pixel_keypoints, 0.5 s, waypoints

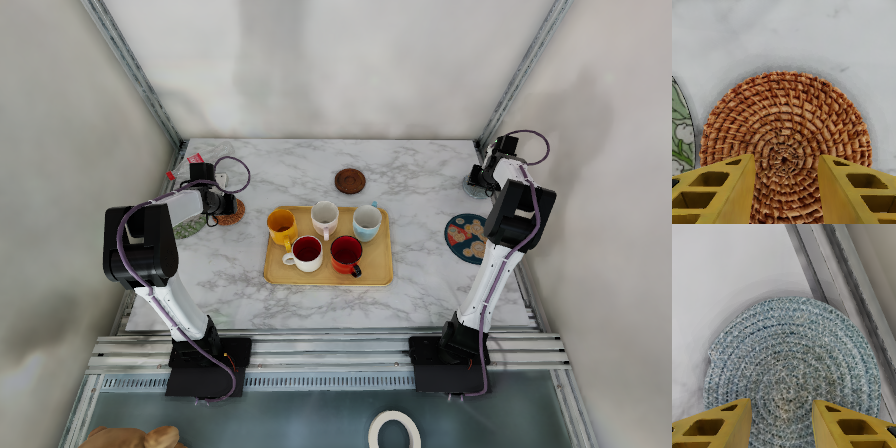R 491 -141 1040, 17 5 98, 94 30 -18, 31. L -357 -57 975, -5 2 100, 100 -7 5, 30. Camera 852, 1 -50 -86

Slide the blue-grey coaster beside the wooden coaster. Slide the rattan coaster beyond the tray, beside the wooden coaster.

R649438529633443525645448526 L382483540400484535389486535
